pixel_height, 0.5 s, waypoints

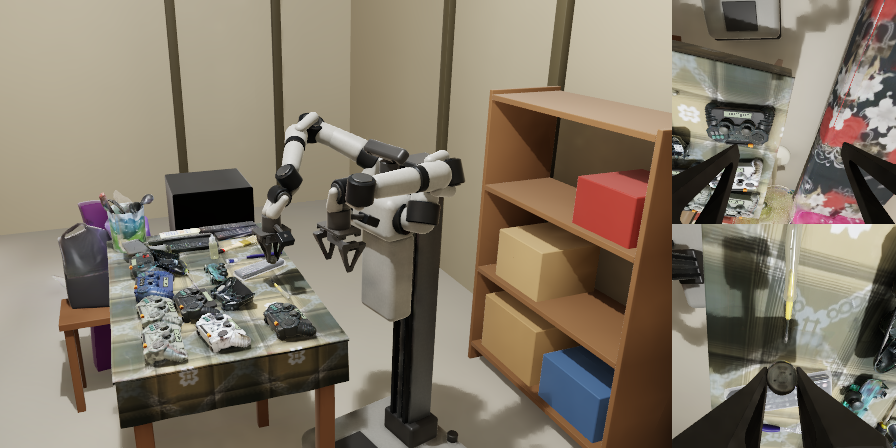R -190 734 1716, -1 100 0, -85 -1 -53, 25. L 7 605 1396, 0 100 0, 55 0 -83, 89. Base. Camera 816, 0 34 94, 100 0 0

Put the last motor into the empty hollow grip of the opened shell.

R239280080499511499494 L339261211500500500500 B500500500
